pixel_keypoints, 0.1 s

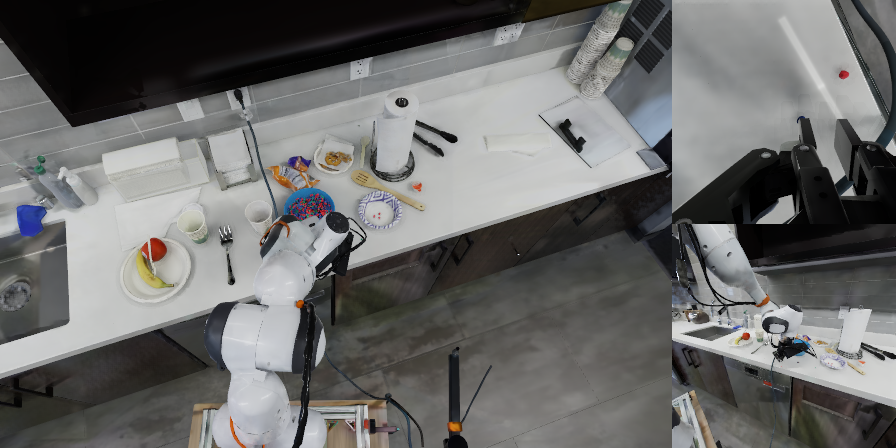R -102 131 1433, -31 39 87, -22 86 -47, 20. Camera 1360, 0 -47 -88

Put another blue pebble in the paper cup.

R479538503470547502467564503
